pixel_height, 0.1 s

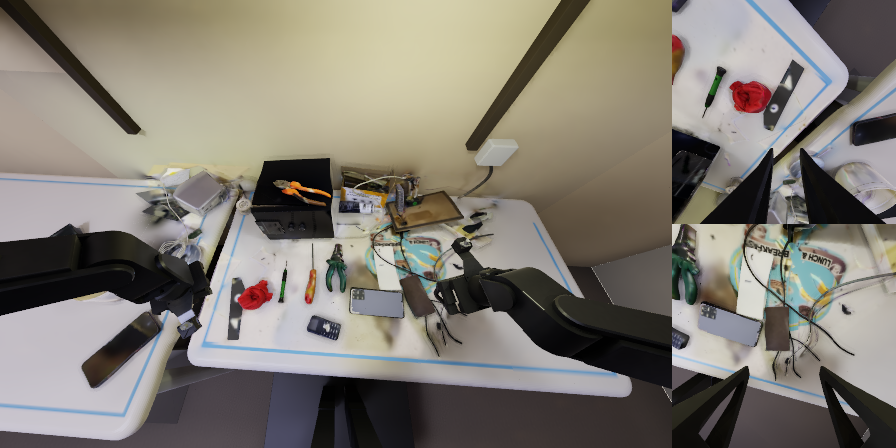R 282 487 103, -5 98 20, 97 0 25, 81. L -317 505 95, -1 100 0, -82 -1 -57, 29. Base. Camera 662, 1 87 50, 100 -1 0

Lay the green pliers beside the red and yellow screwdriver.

done
